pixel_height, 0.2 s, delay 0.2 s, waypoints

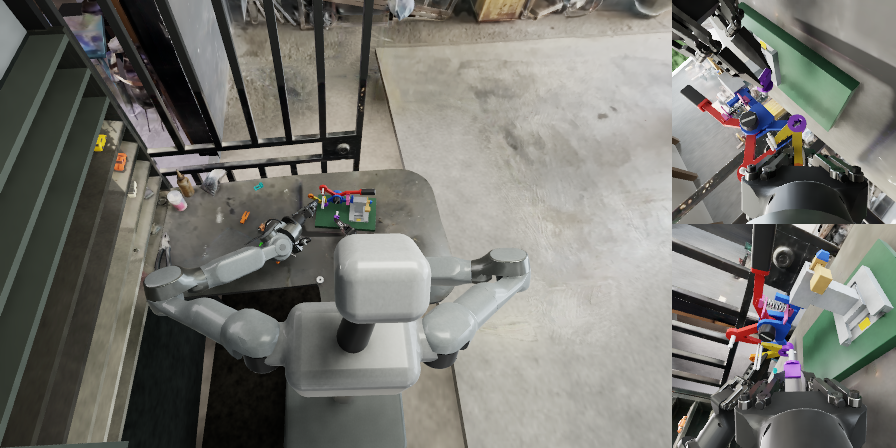R 2 1202 689, -60 23 77, 39 92 3, 24. L -78 1182 766, 44 34 83, -69 72 7, 14. Camera 1283, 0 87 49, 100 0 0

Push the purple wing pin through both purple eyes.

R329220077499494515476 L316201101499500499486
